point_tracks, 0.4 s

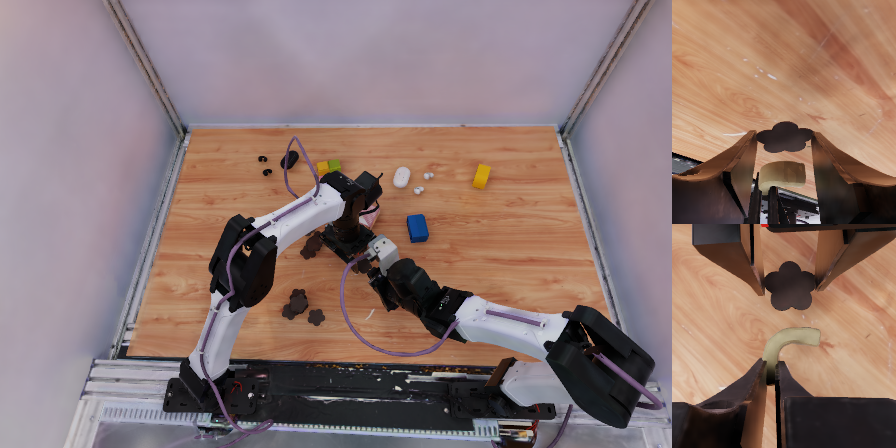R 93 138 961, -49 -22 85, 77 -57 29, 9. L 56 88 1006, 8 54 84, 72 -61 32, 40. Camera 973, -5 -51 -86
0: (410.8, 305.2, 0.859)
1: (372.4, 289.0, 0.956)
2: (381.8, 281.1, 0.965)
10: (357.7, 235.0, 0.905)
11: (368.5, 253.2, 1.016)
12: (350.7, 269.4, 0.996)

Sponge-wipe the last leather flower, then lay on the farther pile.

0: (405.9, 304.3, 0.863)
1: (369.5, 287.1, 0.962)
2: (376.0, 281.6, 0.968)
10: (356.5, 232.8, 0.897)
11: (366.4, 252.6, 1.006)
12: (352.3, 265.5, 0.991)
